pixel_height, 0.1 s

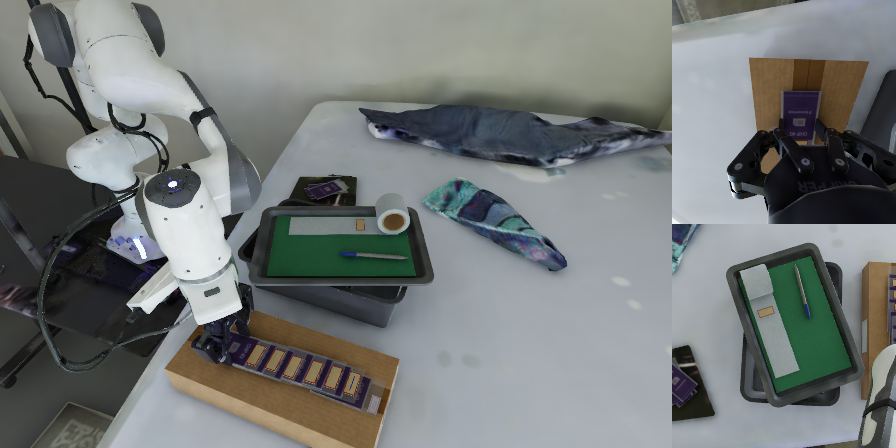R -178 619 405, 7 100 -2, 35 0 94, 56. Camera 714, 0 64 77, 100 0 0

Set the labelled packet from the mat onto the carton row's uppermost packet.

R236346093500500500492
